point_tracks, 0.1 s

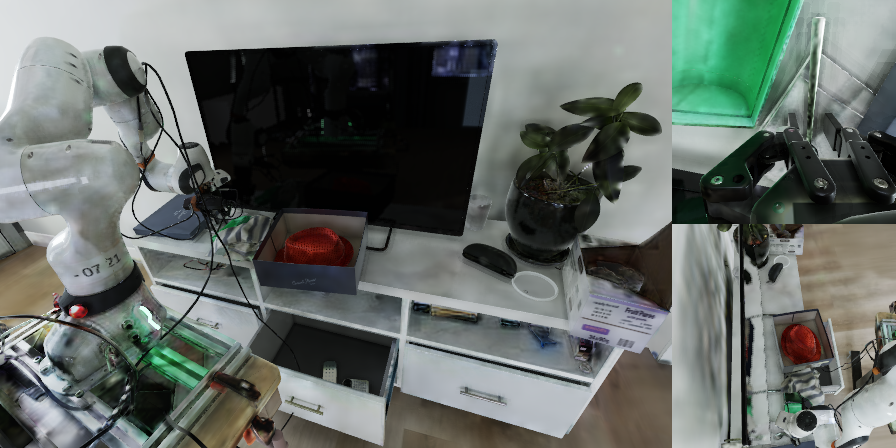R -460 -14 1310, 7 72 69, -100 4 5, 32. Camera 1190, -7 -84 -55
0: (211.7, 197.3, 1.227)
1: (227.8, 220.3, 1.309)
2: (215.2, 220.8, 1.311)

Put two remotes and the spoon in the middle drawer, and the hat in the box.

0: (211.8, 197.3, 1.228)
1: (227.5, 220.3, 1.309)
2: (215.6, 220.8, 1.311)
